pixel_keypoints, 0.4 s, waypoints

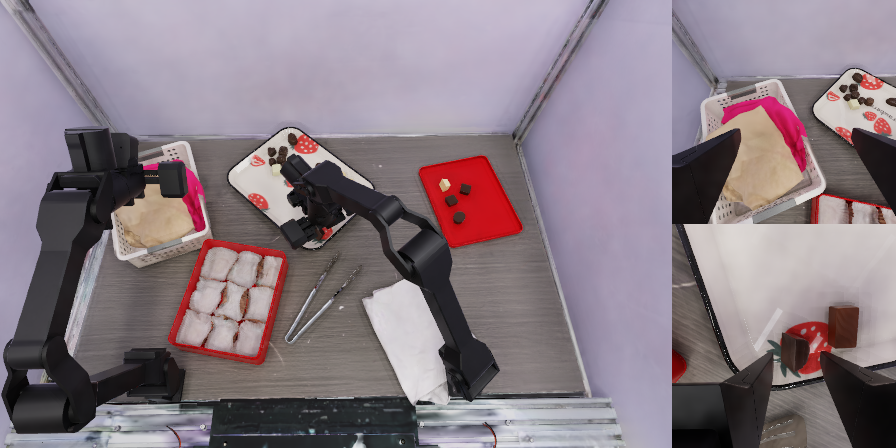R -39 15 997, -5 40 91, 82 -51 27, 36. L -361 -102 782, -2 -35 94, 100 0 3, 86. Camera 920, 0 -48 -88

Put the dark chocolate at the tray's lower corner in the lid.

R485483517474523515495504516 L284446500343421500285421500
